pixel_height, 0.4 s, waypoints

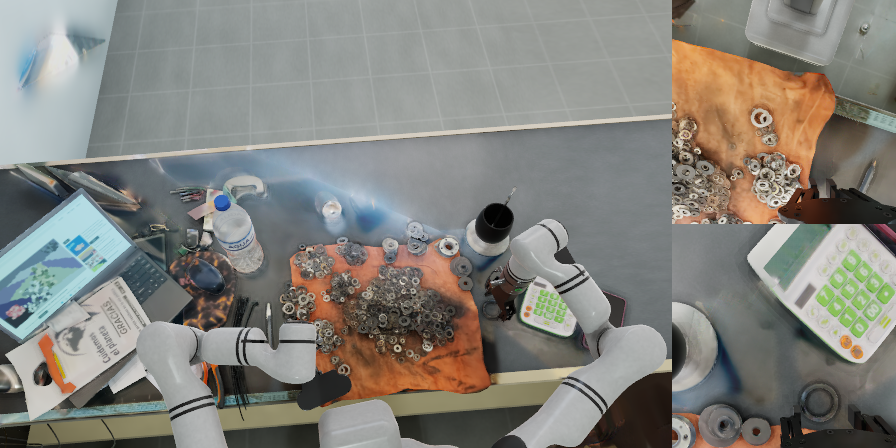R 338 1091 371, 0 100 0, 29 0 -96, 55. L -99 1076 266, -6 97 23, -93 3 -38, 15. Camera 1128, -2 88 47, 100 2 0

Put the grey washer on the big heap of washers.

R495305037500500500501 L355349051491452492507
